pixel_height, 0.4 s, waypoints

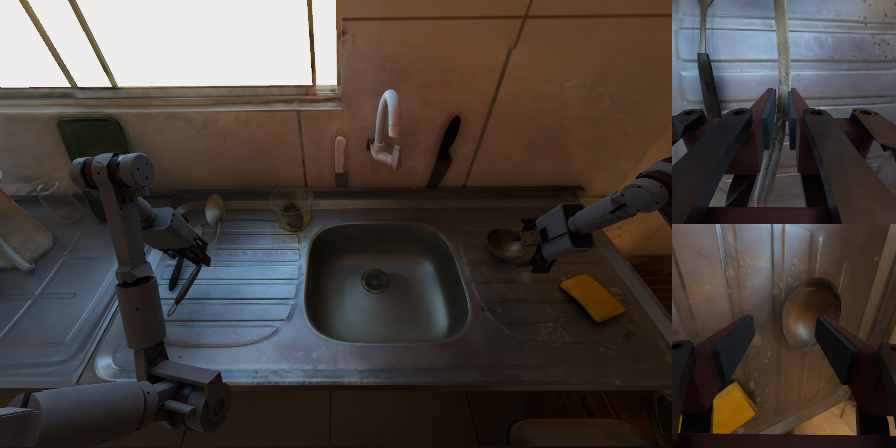R 415 575 465, 0 90 43, 0 -43 90, 55. L -309 571 443, 12 96 26, 99 -12 -3, 10. Base. Head 0 46. Camera 648, -1 72 70, 100 1 0

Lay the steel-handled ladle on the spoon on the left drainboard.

R519252072501500501501 L197265068497497500490 B500500500 E500500
